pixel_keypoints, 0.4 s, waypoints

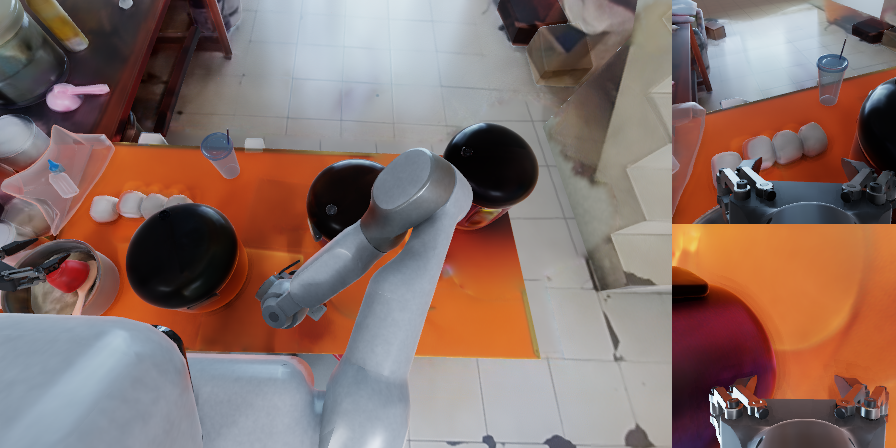R -48 127 904, 19 -12 97, -58 79 21, 88. L -644 54 678, 29 -47 83, 92 38 -11, 89. Camera 931, 2 -38 -92

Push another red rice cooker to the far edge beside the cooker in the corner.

R476571503499532501476577504
